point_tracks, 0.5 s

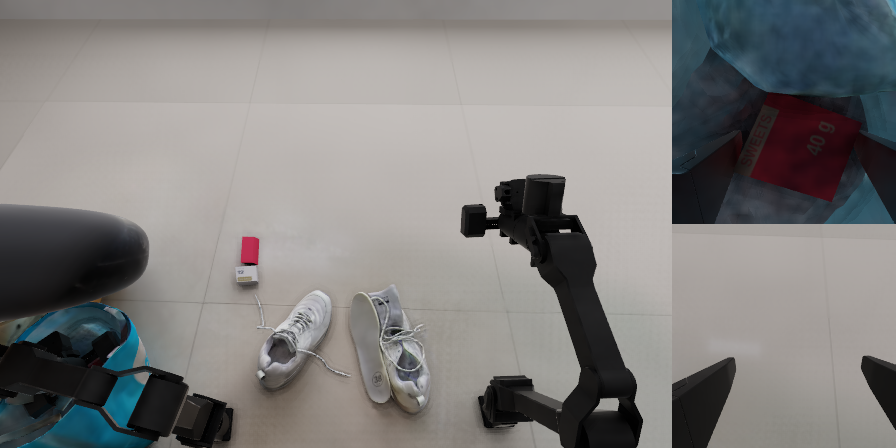R 339 -30 807, -2 -30 95, 100 -5 1, 86. L -517 316 806, -10 33 94, 77 -57 28, 71. Camera 954, -2 -54 -84
0: (522.4, 227.5, 0.692)
1: (470.1, 211.4, 0.806)
2: (519.5, 209.0, 0.807)
10: (60.9, 374.4, 0.693)
11: (113.9, 357.5, 0.819)
12: (73.2, 386.8, 0.793)

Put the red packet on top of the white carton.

10: (54.2, 375.1, 0.674)
11: (106.9, 355.2, 0.800)
12: (70.0, 385.6, 0.776)
